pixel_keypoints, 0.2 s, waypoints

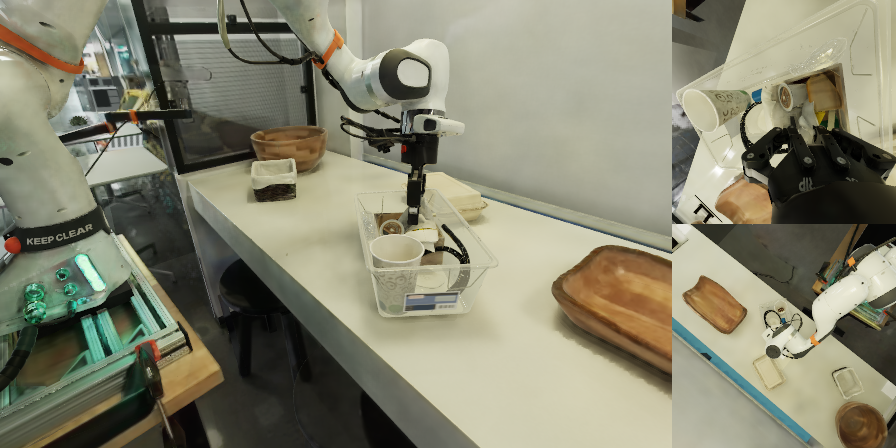R 168 -12 720, -4 99 16, 31 -14 94, 27. Camera 406, -6 -89 -45

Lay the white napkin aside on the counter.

R583399493577485511578484476
